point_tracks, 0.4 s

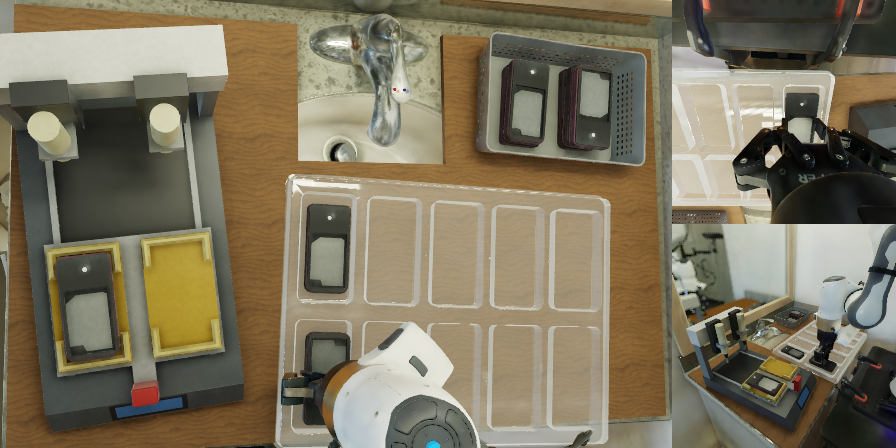R -10 186 837, -23 8 97, -97 -6 -22, 54. Camera 868, 23 -7 -97
0: (353.3, 396.3, 0.720)
1: (358.0, 380.1, 0.845)
2: (297.3, 379.8, 0.828)

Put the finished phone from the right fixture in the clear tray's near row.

0: (351.3, 393.5, 0.721)
1: (339.2, 377.3, 0.841)
2: (311.4, 377.2, 0.833)
